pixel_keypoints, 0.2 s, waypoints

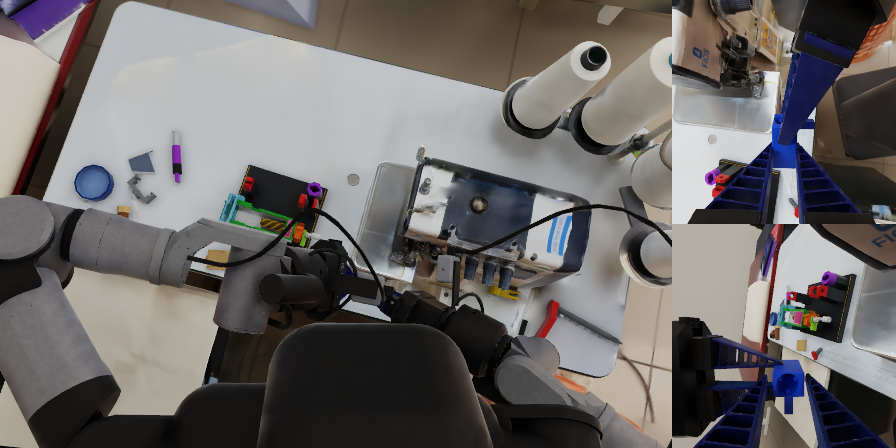R 47 99 955, -78 -45 44, 45 10 89, 40. L 21 96 954, 49 12 87, -18 98 -4, 23. Camera 1159, 0 -18 -98

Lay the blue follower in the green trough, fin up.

R588645501520588504533589499 L475582500511596500514577500
